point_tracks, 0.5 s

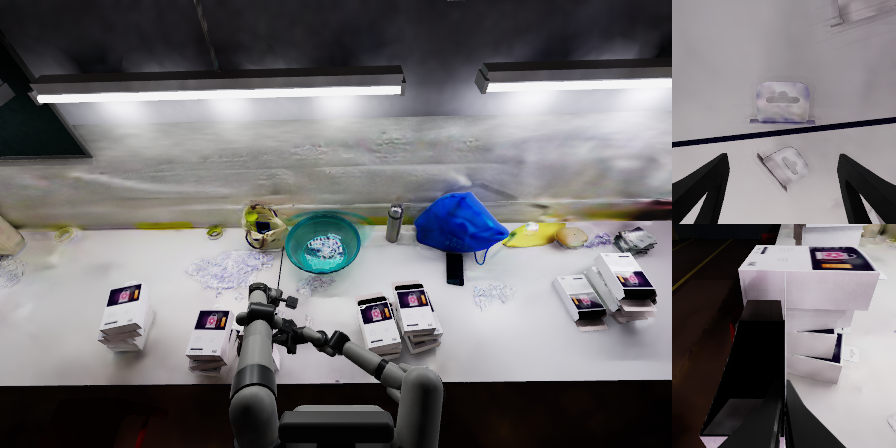R -232 402 1127, -97 18 16, -4 -75 66, 2. L -255 354 1333, 2 65 76, -14 76 -64, 67. Camera 1289, -3 -65 -76
0: (302.3, 335.3, 1.108)
1: (269.0, 342.8, 1.120)
2: (269.7, 336.6, 1.134)
10: (268.7, 296.2, 1.241)
11: (271.0, 320.1, 1.305)
12: (276.6, 300.5, 1.361)

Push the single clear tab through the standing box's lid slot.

0: (302.4, 335.6, 1.111)
1: (269.3, 342.8, 1.124)
2: (269.9, 337.1, 1.137)
10: (268.7, 296.2, 1.241)
11: (271.0, 320.3, 1.305)
12: (276.6, 300.4, 1.361)
